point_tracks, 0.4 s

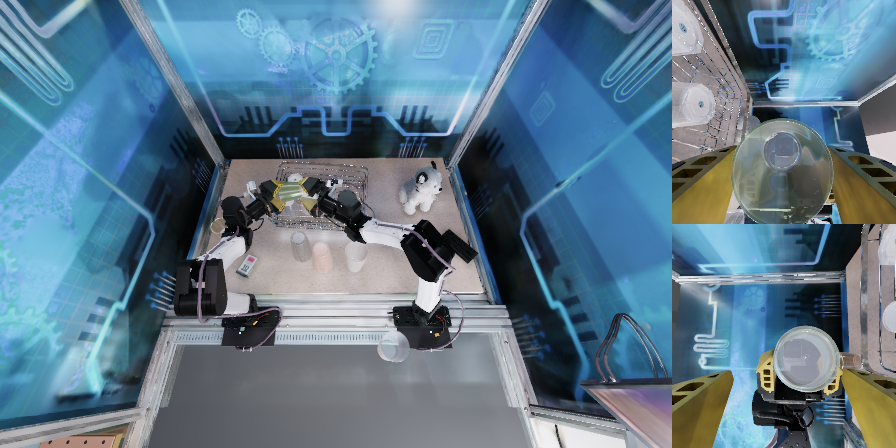R -115 -110 860, -85 -48 22, -4 48 88, 91. L -188 -114 881, 71 -61 35, -1 -50 -86, 71. Camera 953, 0 -51 -86
0: (332.2, 208.1, 0.834)
1: (301.2, 181.8, 0.812)
2: (303.8, 201.1, 0.909)
10: (254.1, 211.8, 0.839)
11: (279.7, 183.2, 0.841)
12: (284.7, 199.3, 0.920)

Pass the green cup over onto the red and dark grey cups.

0: (324.5, 207.0, 0.852)
1: (294.0, 181.1, 0.832)
2: (298.1, 199.9, 0.931)
10: (254.2, 211.9, 0.840)
11: (281.0, 187.2, 0.860)
12: (283.7, 196.1, 0.904)
